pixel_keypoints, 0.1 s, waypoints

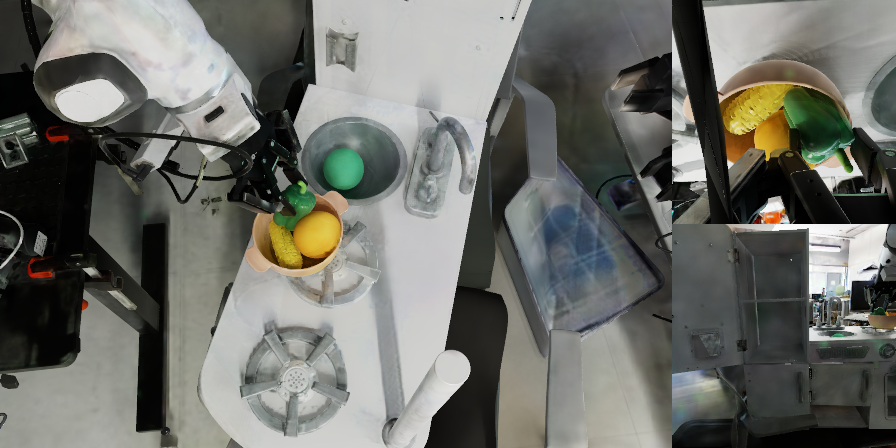R -58 -38 773, 42 54 73, 32 -84 44, 39. Camera 1038, 0 -46 -89

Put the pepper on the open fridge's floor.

R406367500451464512457445490
